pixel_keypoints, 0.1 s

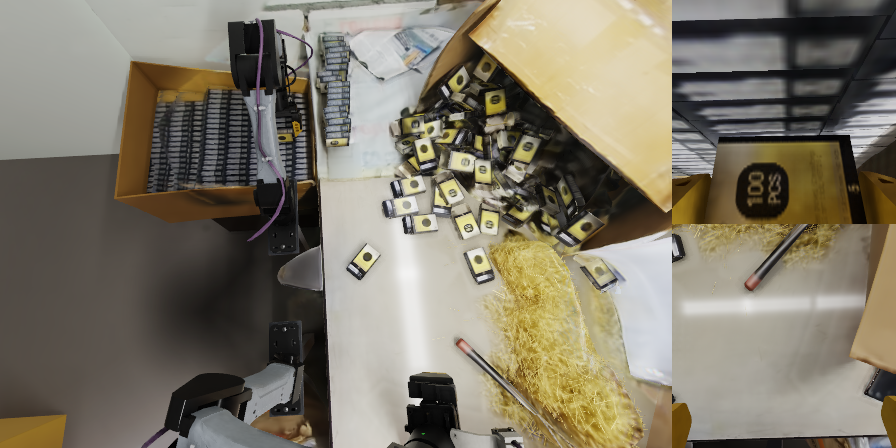R 159 295 462, 46 19 87, 6 97 -25, 93. L -165 -287 990, 4 77 64, 100 -6 1, 68. Camera 837, 0 -25 -97

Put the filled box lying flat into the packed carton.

R590852500 L442306502466363504430366503
